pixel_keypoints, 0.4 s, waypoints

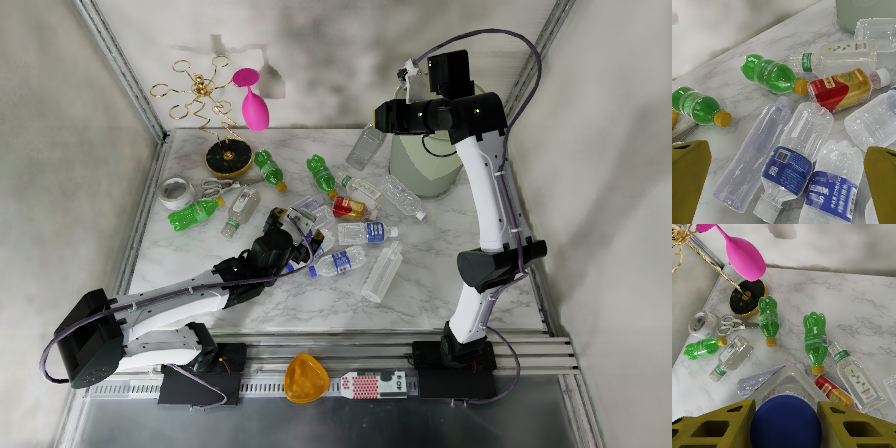R 102 -221 781, -56 -17 81, 83 -14 55, 29. L -85 -3 887, 33 -57 76, 85 53 2, 82. Camera 965, 1 -50 -87

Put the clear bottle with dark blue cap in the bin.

R647291476598272478614271463 L426507517464499534426467540
